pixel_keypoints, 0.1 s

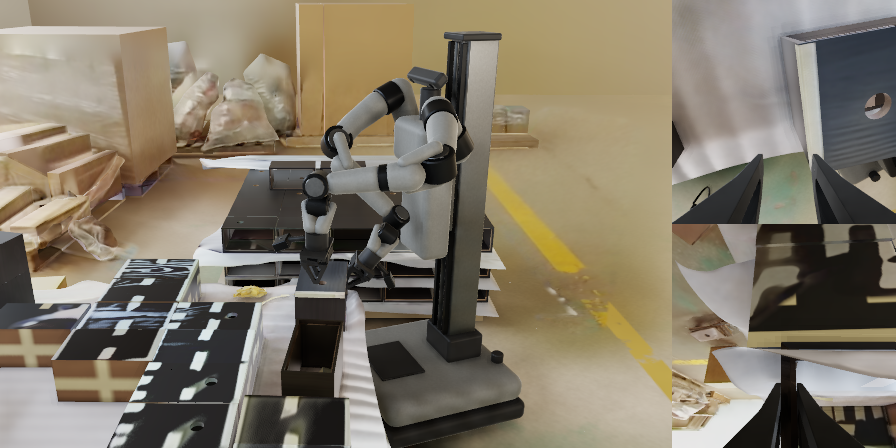R 32 179 1880, -60 74 30, -5 34 -94, 9. L -47 133 1613, 0 88 48, 20 -47 86, 31. Camera 851, 0 -94 -34

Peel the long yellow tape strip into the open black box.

R536546500511588498511592502 L482517514484570513482584517
